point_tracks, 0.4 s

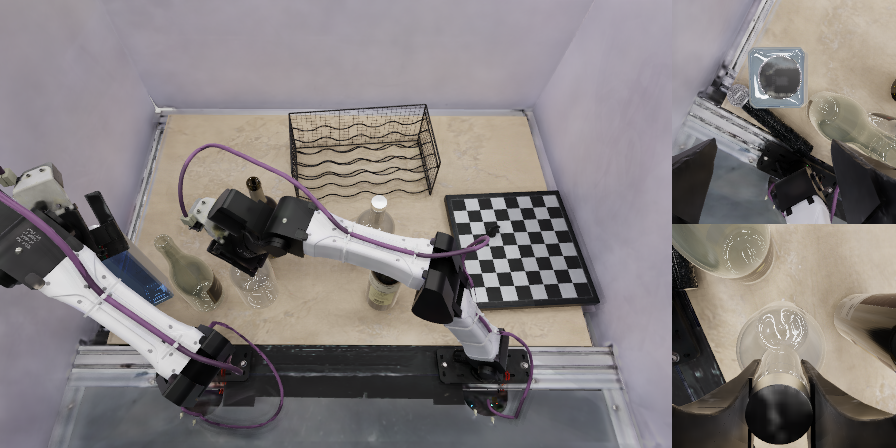R -186 71 823, -57 20 80, 34 -82 45, 31. L -410 49 682, -30 -9 95, 87 -43 24, 87. Camera 949, 0 -48 -88
0: (269.9, 249.9, 0.727)
1: (238.0, 270.0, 0.811)
2: (249.3, 248.2, 0.835)
10: (67.5, 267.1, 0.568)
11: (122.5, 239.2, 0.694)
12: (57.4, 267.8, 0.669)

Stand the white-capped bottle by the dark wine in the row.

0: (272.0, 250.0, 0.724)
1: (243.6, 264.2, 0.816)
2: (247.9, 255.6, 0.825)
10: (67.6, 267.0, 0.568)
11: (122.7, 239.1, 0.694)
12: (57.3, 267.8, 0.669)
